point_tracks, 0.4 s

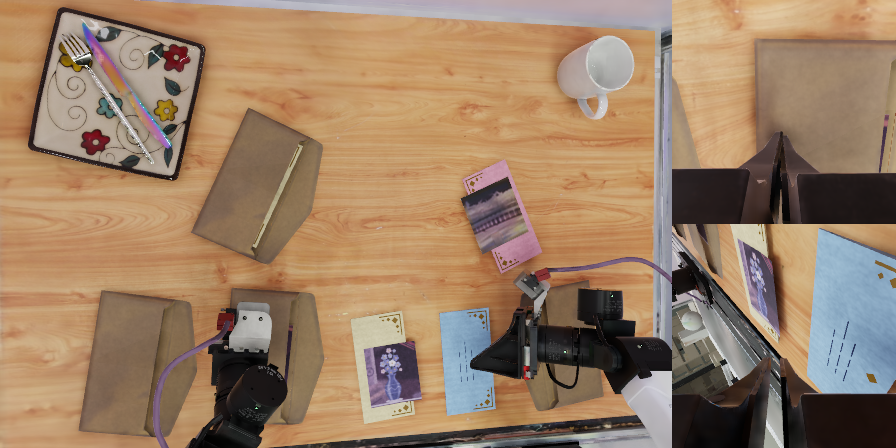R 229 216 851, -90 -1 43, 43 -4 90, 10. L -147 174 820, -10 -61 79, 98 8 18, 0. Camera 857, 18 2 -98
0: (560.7, 368.5, 0.800)
1: (477.6, 361.5, 0.838)
2: (481.0, 356.5, 0.864)
10: (236.5, 405.4, 0.726)
11: (246.9, 337.2, 0.822)
12: (233.8, 336.7, 0.818)

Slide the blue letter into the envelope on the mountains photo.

0: (611.0, 359.5, 0.843)
1: (530.2, 359.4, 0.874)
2: (530.7, 354.0, 0.901)
10: (235.7, 407.4, 0.735)
11: (246.2, 341.5, 0.833)
12: (233.2, 341.0, 0.830)
